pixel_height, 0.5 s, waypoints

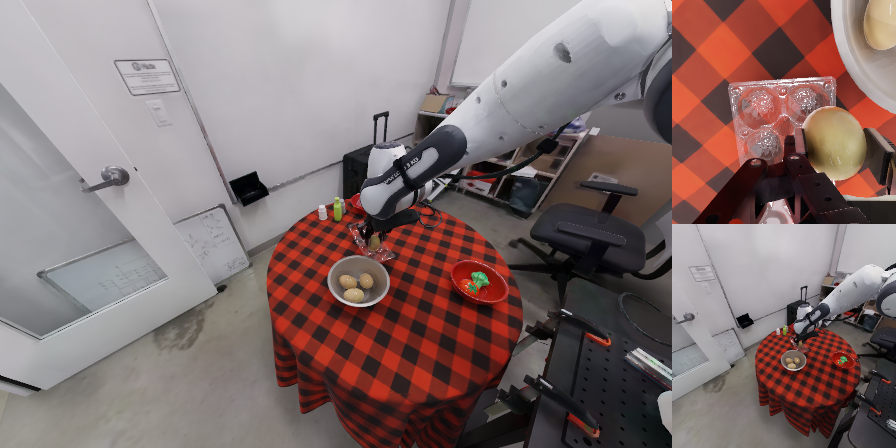R 109 526 548, -3 100 3, -96 -2 -29, 44. Camera 643, -3 63 78, 100 5 0

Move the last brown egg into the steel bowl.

R373266134502463501460
